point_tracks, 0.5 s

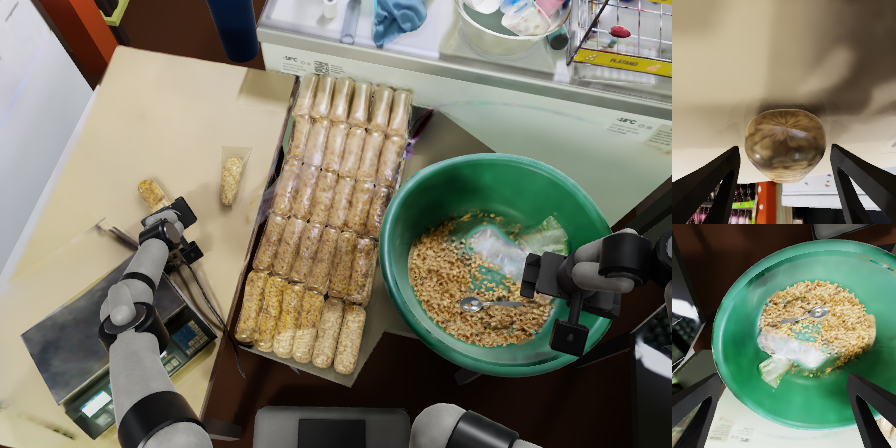R 354 118 838, 9 42 90, -95 -24 21, 89. L -410 -16 1288, -35 -12 93, -80 55 -23, 64. Camera 1216, -2 -40 -92
0: (583.8, 272.4, 0.730)
1: (595.0, 307.5, 0.827)
2: (523.5, 289.0, 0.849)
10: (170.8, 223.3, 1.176)
11: (153.0, 227.0, 1.278)
12: (183.1, 208.3, 1.297)

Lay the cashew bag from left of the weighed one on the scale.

0: (583.8, 272.2, 0.730)
1: (594.9, 307.4, 0.826)
2: (523.5, 288.9, 0.849)
10: (171.7, 232.3, 1.101)
11: (153.7, 234.7, 1.205)
12: (186.1, 215.9, 1.223)
